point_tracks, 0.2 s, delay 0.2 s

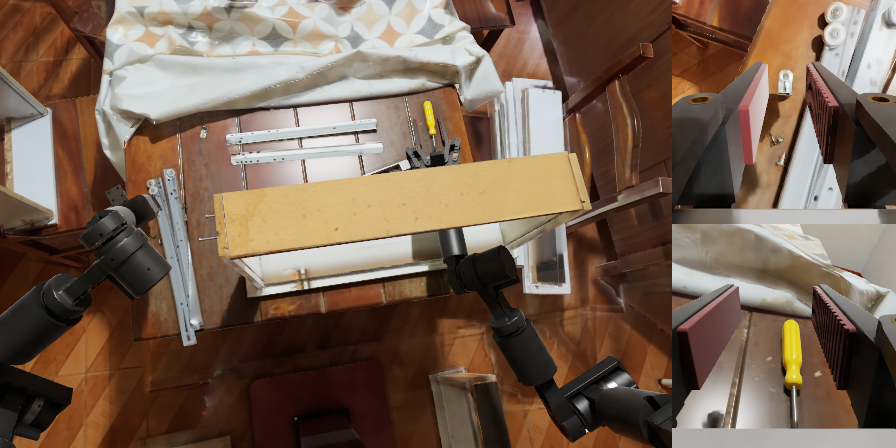R 198 -213 1016, -6 -87 49, 98 -16 -15, 44. L -391 -25 940, -27 -9 96, 84 -51 19, 23. Camera 994, 8 -25 -97
0: (437.4, 170.2, 0.957)
1: (413.1, 127.6, 1.020)
2: (442.9, 122.0, 1.011)
10: (130.6, 215.9, 0.825)
11: (149.5, 206.1, 0.944)
12: (129.4, 217.1, 0.936)

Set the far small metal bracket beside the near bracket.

0: (437.3, 170.2, 0.957)
1: (412.7, 127.7, 1.021)
2: (443.3, 122.0, 1.011)
10: (131.4, 218.3, 0.827)
11: (149.6, 208.6, 0.947)
12: (129.0, 219.9, 0.938)
